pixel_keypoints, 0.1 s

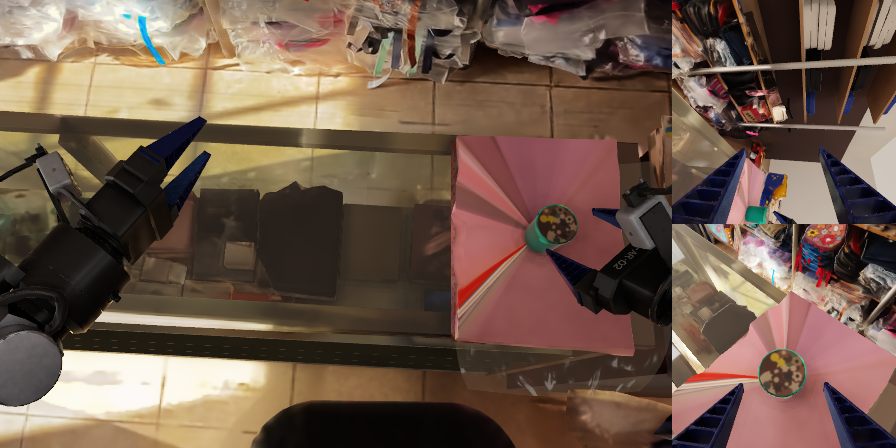R 280 11 745, -48 -38 79, 77 -62 17, 75. L -148 -89 692, 52 -76 39, 12 -38 -92, 71. Camera 855, -1 -27 -96

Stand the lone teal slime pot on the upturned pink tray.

R855586434726555441788471443 L293504500361342497367408503
